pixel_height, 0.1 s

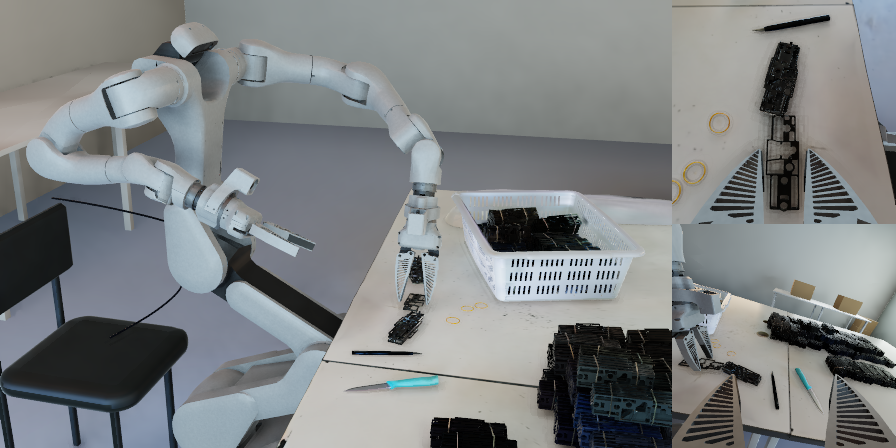R -71 612 1531, 89 34 -31, -22 -29 -93, 119. L 184 799 1688, -9 94 -32, -97 -1 25, 55. Camera 824, 0 34 94, 100 0 0

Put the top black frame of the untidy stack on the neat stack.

R302248212500500500499 L414298023500501500502
